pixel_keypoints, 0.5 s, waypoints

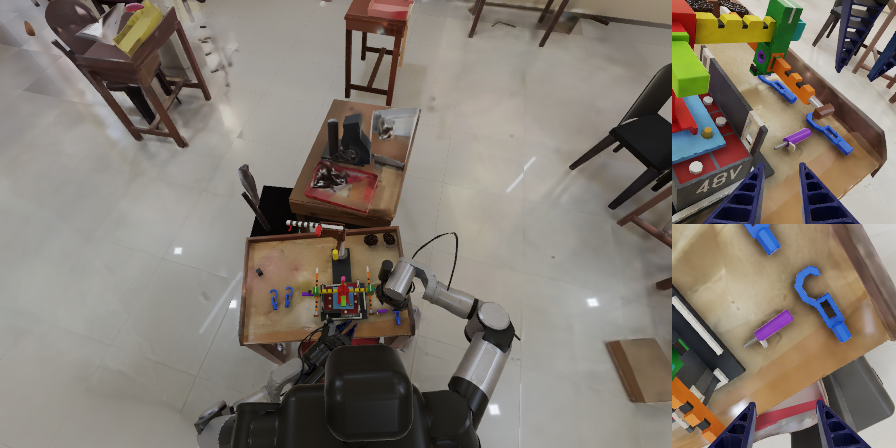R 199 312 1196, 2 47 88, 86 44 -26, 40. L 63 376 1191, 66 -47 59, 75 30 -59, 24. Camera 1338, -2 -50 -87

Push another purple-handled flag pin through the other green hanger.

R560619531552619534561644521 L496681500522653497511642503
